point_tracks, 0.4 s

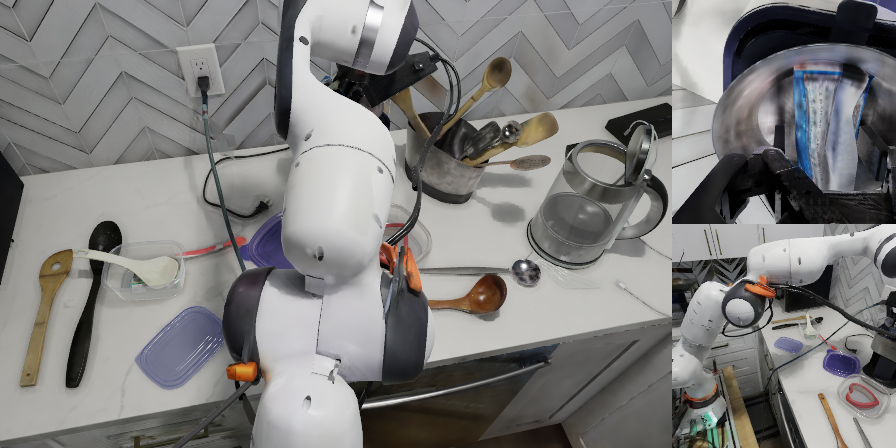R 14 -222 939, -19 42 89, -76 51 -40, 56. Camera 865, 0 -62 -78
0: (357.7, 64.5, 0.832)
1: (358.0, 100.6, 0.954)
2: (328.3, 117.1, 0.923)

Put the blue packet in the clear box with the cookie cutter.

0: (358.4, 64.1, 0.827)
1: (358.6, 100.5, 0.949)
2: (328.8, 117.1, 0.919)
